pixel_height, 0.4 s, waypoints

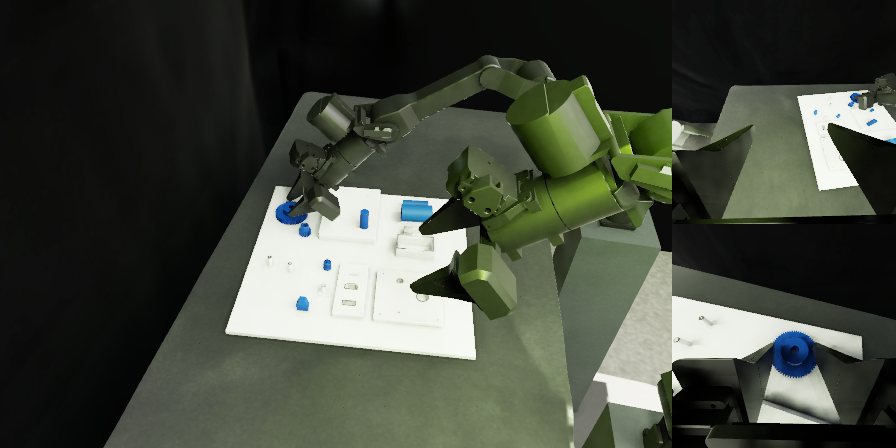R -78 659 839, -70 70 -10, -14 0 99, 45. L 98 406 429, -76 63 16, 21 -1 98, 86. Camera 693, 0 65 76, 100 0 0

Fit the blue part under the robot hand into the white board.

R294205032499500500499 L426255288
